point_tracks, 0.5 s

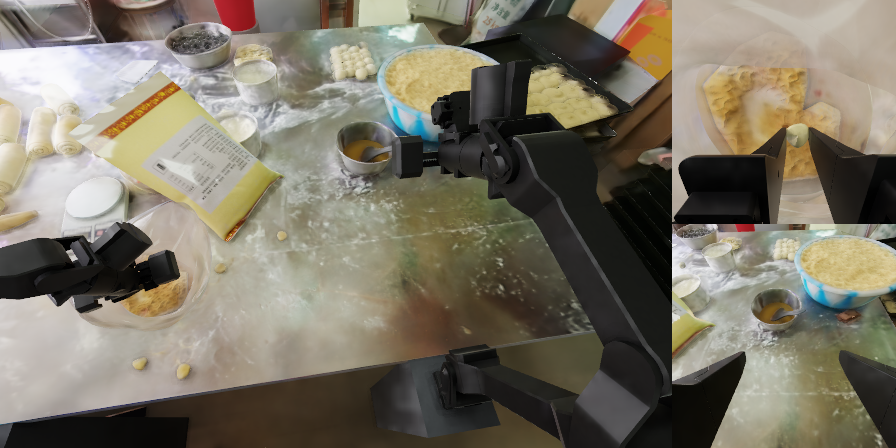R 172 -130 528, -13 -29 95, 99 -11 10, 86. L -412 129 649, -5 24 97, 93 -35 13, 17. Camera 664, 0 -55 -84
0: (469.6, 155.6, 0.414)
1: (403.5, 153.9, 0.522)
2: (460.3, 148.6, 0.533)
10: (110.3, 279.9, 0.532)
11: (156.6, 279.8, 0.651)
12: (139.7, 286.0, 0.646)

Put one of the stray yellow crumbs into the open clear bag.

0: (469.6, 155.6, 0.414)
1: (403.5, 153.9, 0.522)
2: (460.3, 148.5, 0.533)
10: (110.0, 280.9, 0.530)
11: (163.5, 277.7, 0.651)
12: (133.0, 288.9, 0.642)
